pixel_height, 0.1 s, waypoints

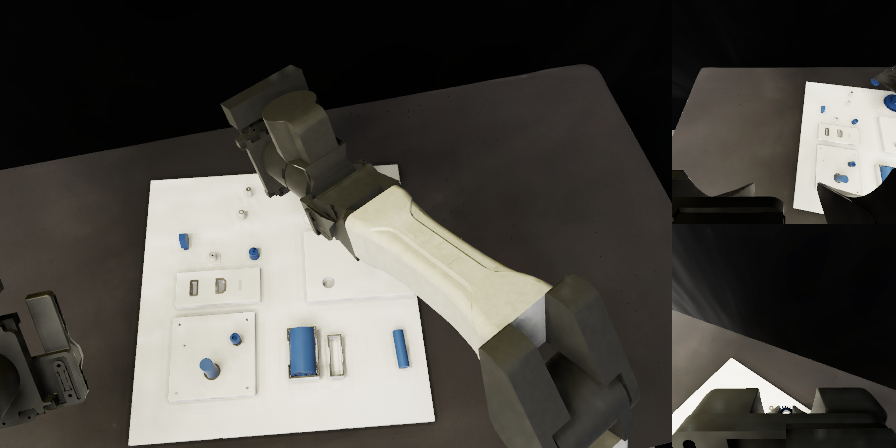R -98 644 419, -53 48 70, 80 0 60, 12. L -291 544 121, -18 70 69, 97 1 24, 74. Camera 754, 0 89 45, 100 1 0

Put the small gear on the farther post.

R242169090498496498488 L036367209500500500500
